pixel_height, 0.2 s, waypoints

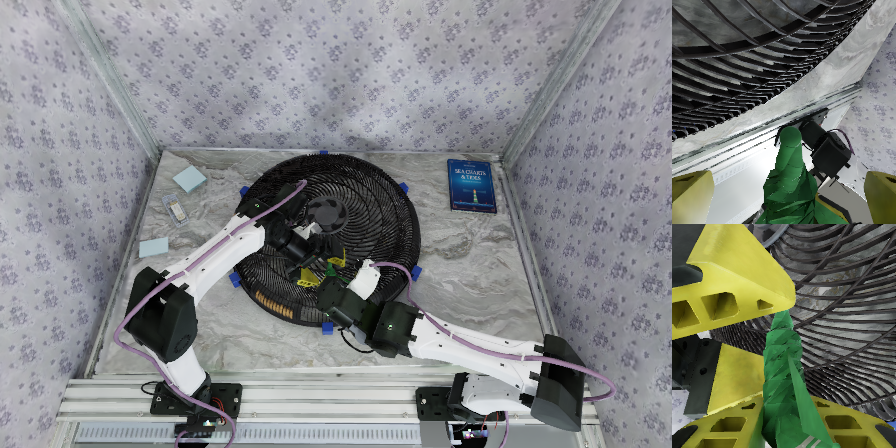R 6 786 305, -36 64 68, 72 65 -24, 18. L -1 796 347, 70 67 -25, 71 -65 27, 76. Camera 968, 2 86 51, 100 -2 0

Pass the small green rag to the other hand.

R331287182500500500482 L328272170502500500501
